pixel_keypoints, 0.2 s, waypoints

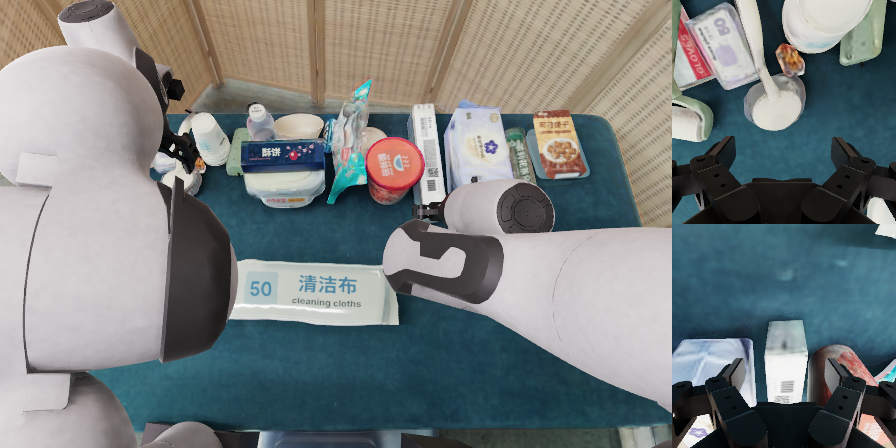R 206 -25 801, -3 -4 100, -100 2 -3, 72. L -335 -118 824, -3 49 87, 98 19 -7, 85. Camera 849, 1 -36 -93

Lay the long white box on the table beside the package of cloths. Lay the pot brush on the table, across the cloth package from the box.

R620480545625478538578479539 L318361557362428549312411550
